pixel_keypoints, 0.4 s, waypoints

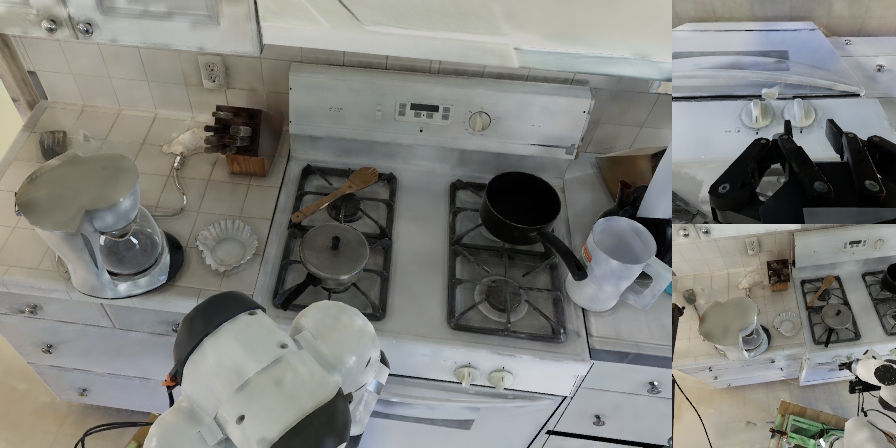R -35 292 1264, 3 29 96, -99 -12 7, 43. Camera 1201, 1 -61 -79

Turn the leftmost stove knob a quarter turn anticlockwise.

R483697578501710569471704569
